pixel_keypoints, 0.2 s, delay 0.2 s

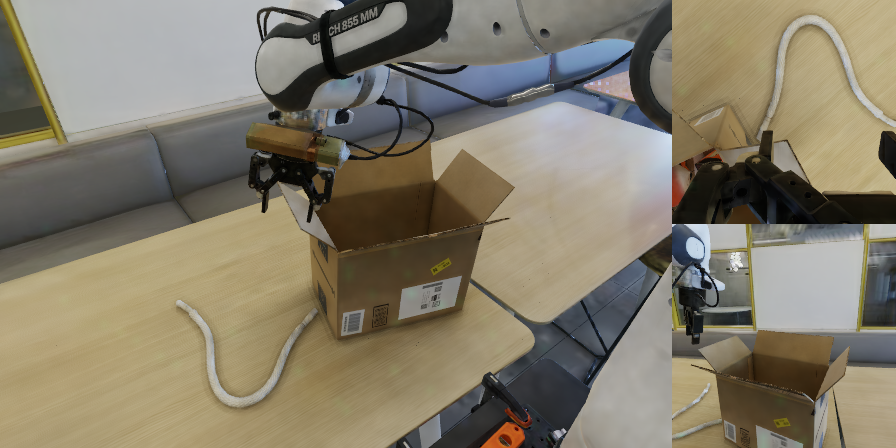R -87 -17 747, -17 86 48, -98 -20 1, 74. Camera 790, 0 -82 -58

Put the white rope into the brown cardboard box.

R433415447460512470402510445
